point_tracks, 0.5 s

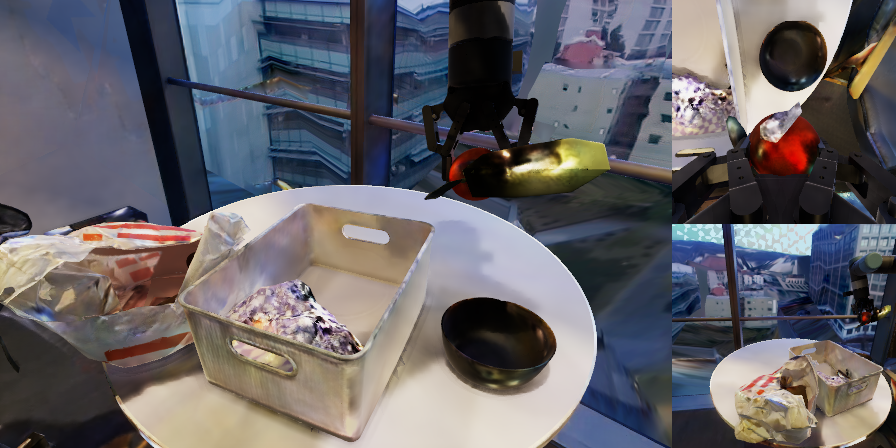R 179 -64 531, 2 99 17, 90 6 -44, 53. Camera 534, -2 -88 -47
0: (479.2, 76.4, 0.511)
1: (446.7, 174.0, 0.547)
2: (506.3, 174.3, 0.515)

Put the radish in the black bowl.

0: (499.2, 201.3, 0.606)
1: (483.9, 278.9, 0.634)
2: (507.2, 281.5, 0.619)
